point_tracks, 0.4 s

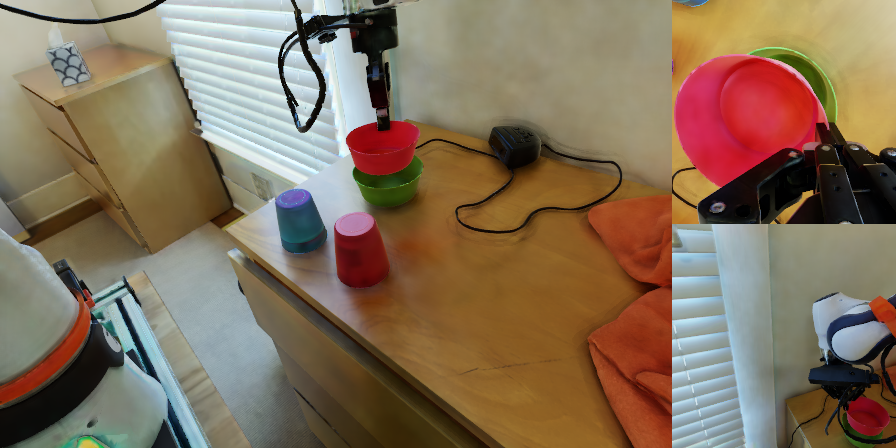R 81 -172 739, 14 92 37, 16 -39 90, 3. Camera 434, -17 -78 -61
0: (375.9, 47.3, 0.694)
1: (383.0, 124.2, 0.729)
2: (383.9, 121.6, 0.750)

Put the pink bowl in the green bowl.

0: (377.7, 47.9, 0.697)
1: (384.8, 124.3, 0.732)
2: (385.6, 122.1, 0.751)
